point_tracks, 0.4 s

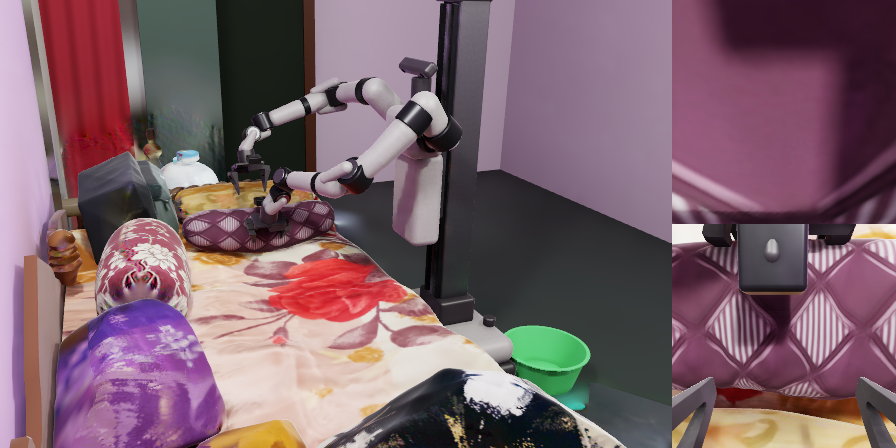R -287 -116 2163, 16 99 -3, -92 14 -37, 89. L -230 49 2101, -16 73 66, 92 -13 36, 89. Camera 819, 0 -94 -34
0: (246.3, 155.1, 2.167)
1: (267.1, 188.0, 2.183)
2: (236.0, 191.7, 2.143)
10: (269.4, 211.7, 2.022)
11: (281.9, 236.6, 2.120)
12: (250.3, 241.1, 2.081)

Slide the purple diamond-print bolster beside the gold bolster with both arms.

0: (246.5, 154.4, 2.164)
1: (267.4, 187.3, 2.180)
2: (236.4, 191.1, 2.141)
10: (268.8, 211.7, 2.017)
11: (281.1, 236.6, 2.117)
12: (249.4, 241.3, 2.076)
